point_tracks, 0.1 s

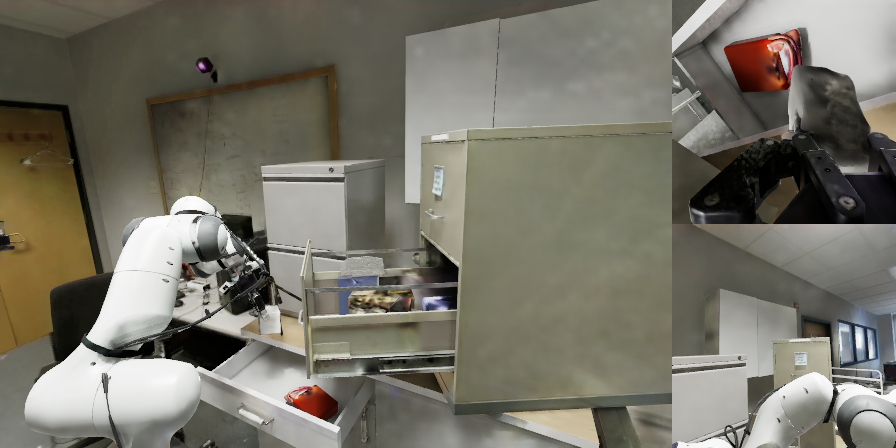R -263 343 1205, 48 88 -5, -35 25 90, 31. Camera 739, -4 -97 -22
0: (249.7, 288.0, 1.211)
1: (265.9, 316.9, 1.181)
2: (263.8, 316.7, 1.228)

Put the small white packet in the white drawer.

0: (247.0, 299.8, 1.206)
1: (263.9, 328.0, 1.197)
2: (262.7, 327.8, 1.215)
